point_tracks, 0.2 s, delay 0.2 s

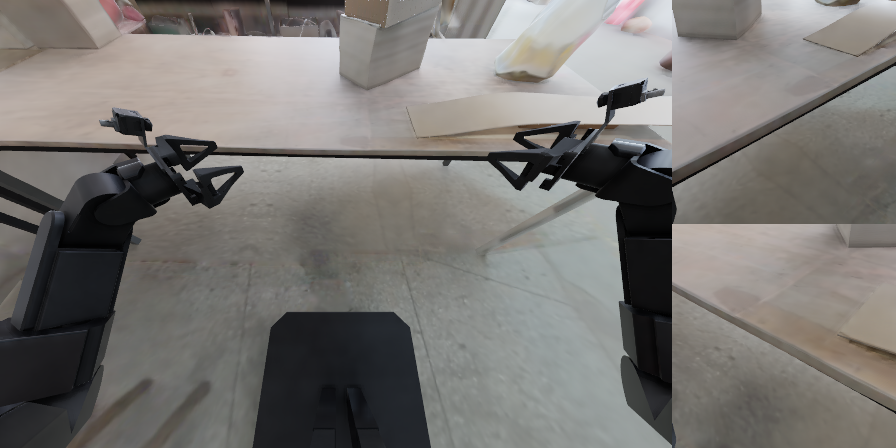R 328 -146 357, -58 -51 63, 80 -51 32, 99. L -218 -126 361, 69 -53 48, 71 60 -37, 99. Base. Camera 370, 0 -50 -86
0: (602.6, 167.2, 0.281)
1: (492.5, 159.7, 0.337)
2: (523.8, 135.7, 0.376)
10: (149.4, 185.2, 0.303)
11: (239.0, 173.7, 0.339)
12: (208.4, 144.5, 0.383)
base: (0.000, 0.000, 0.000)

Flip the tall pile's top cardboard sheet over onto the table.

0: (680.5, 117.9, 0.231)
1: (538.1, 119.2, 0.280)
2: (564.5, 93.2, 0.321)
10: (114.9, 150.0, 0.259)
11: (220.2, 142.7, 0.282)
12: (193.7, 109.1, 0.330)
